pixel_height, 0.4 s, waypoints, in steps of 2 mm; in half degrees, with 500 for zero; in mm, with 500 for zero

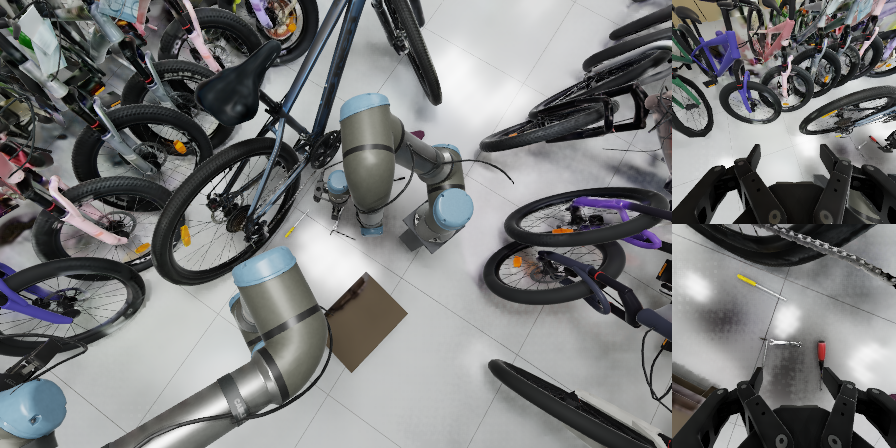R 10 1375 358, -1 100 1, 23 -1 97, 88. L -593 709 -121, -29 88 36, 78 0 62, 88. Camera 1579, 0 98 20, 100 0 0

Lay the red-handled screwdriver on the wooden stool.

R354195046500499499500 L036355435500500500500
